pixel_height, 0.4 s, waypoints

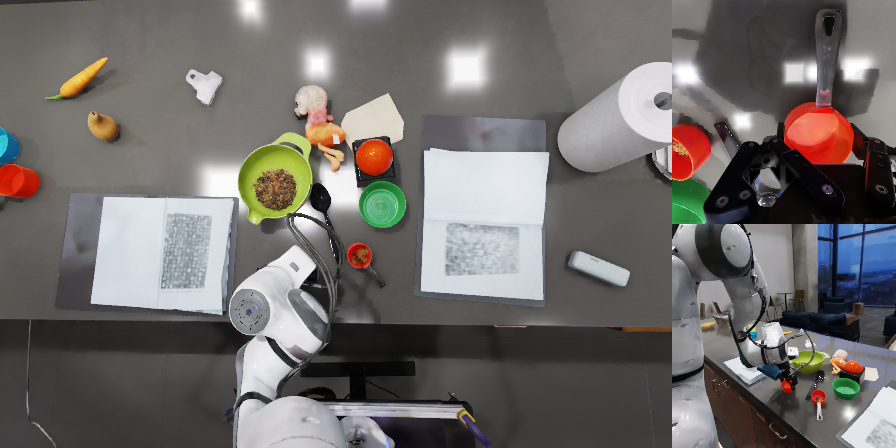R -155 846 1, 3 98 20, -100 3 3, 71. Camera 867, -6 99 13, 100 6 0

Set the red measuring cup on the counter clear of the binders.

R288259022501497503460
